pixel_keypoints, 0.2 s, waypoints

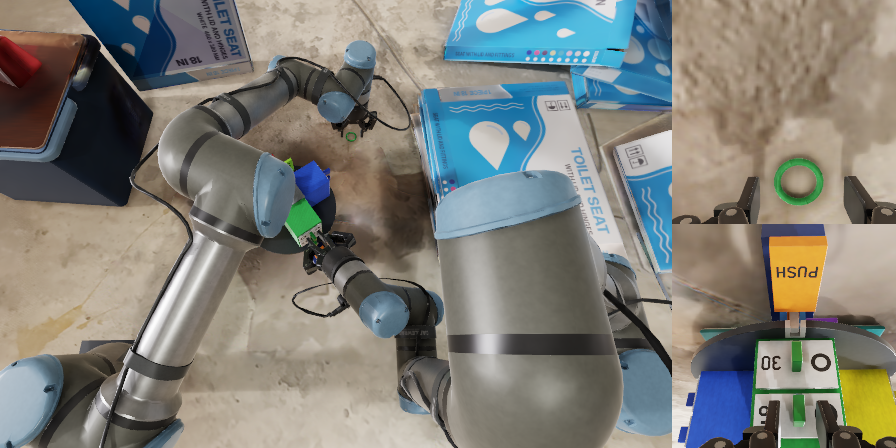R -49 37 821, -45 -38 81, -82 54 -20, 27. L 51 -290 1079, -1 33 94, 100 0 1, 59. Camera 945, 1 -33 -94

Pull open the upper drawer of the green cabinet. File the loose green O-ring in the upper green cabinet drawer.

R501557503486516502473529504 L518330503529365503502365503
